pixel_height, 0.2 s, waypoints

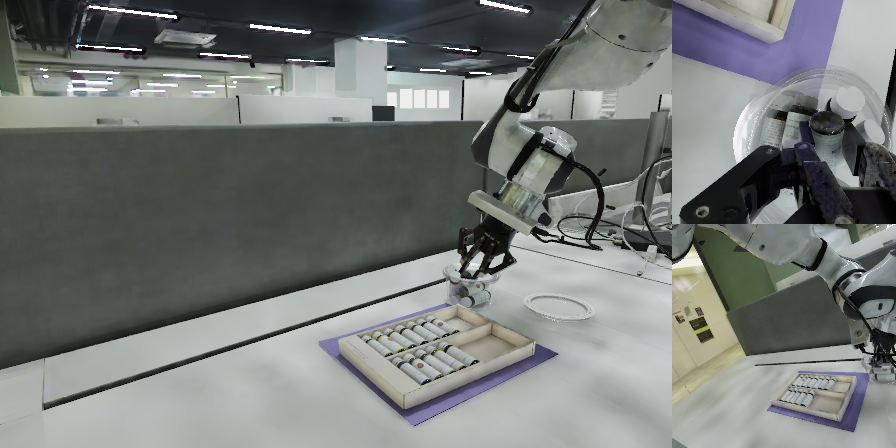R 285 325 865, -48 88 5, -66 -40 64, 23. Camera 390, -1 23 97, 100 2 0

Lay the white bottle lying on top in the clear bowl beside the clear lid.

R470261104500500500477
